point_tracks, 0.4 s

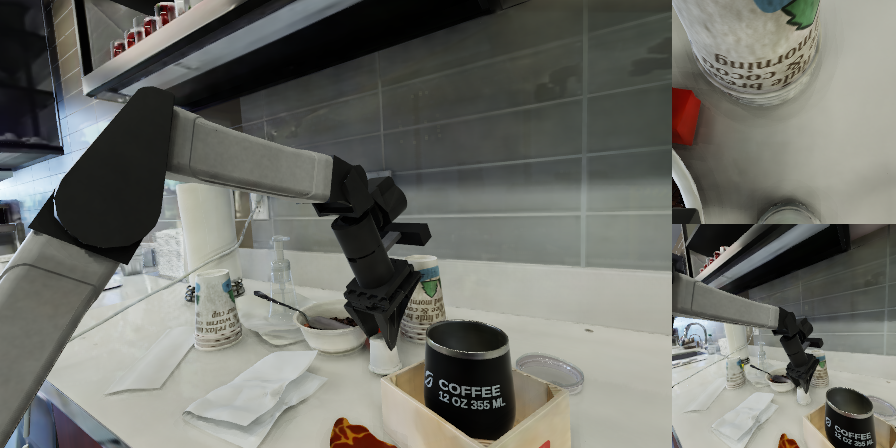R 68 177 502, 40 83 39, 67 2 -74, 30. Camera 272, -7 -99 -9
0: (350.8, 279.8, 0.455)
1: (368.3, 335.4, 0.520)
2: (393.8, 344.8, 0.483)

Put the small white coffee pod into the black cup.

0: (348.9, 271.2, 0.451)
1: (370.2, 327.8, 0.515)
2: (390.7, 334.9, 0.485)
